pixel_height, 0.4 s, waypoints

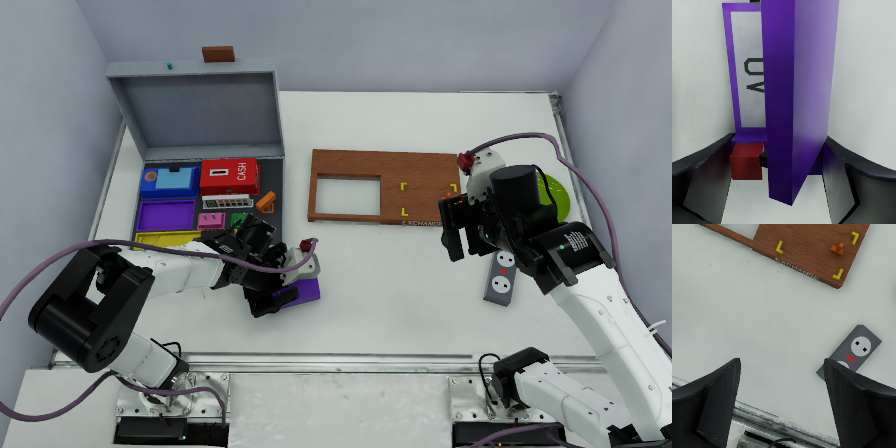R 220 734 398, -25 71 66, 93 -1 36, 67. L -128 957 372, 46 88 13, 27 0 -96, 64. Camera 976, 0 87 49, 100 0 0

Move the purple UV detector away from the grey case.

R462231240500499500496 L277292019500502497487
